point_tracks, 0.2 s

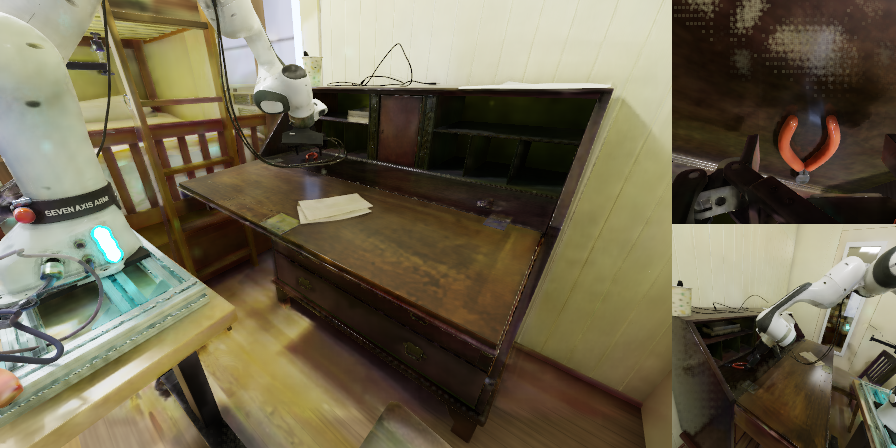R -105 -278 1078, 4 46 89, -100 -4 7, 88. Camera 282, -2 -88 -47
0: (305.2, 130.9, 0.972)
1: (323.1, 154.4, 1.074)
2: (296.1, 153.8, 1.082)

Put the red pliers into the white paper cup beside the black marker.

0: (306.7, 132.4, 0.981)
1: (324.5, 155.5, 1.083)
2: (297.7, 155.3, 1.091)
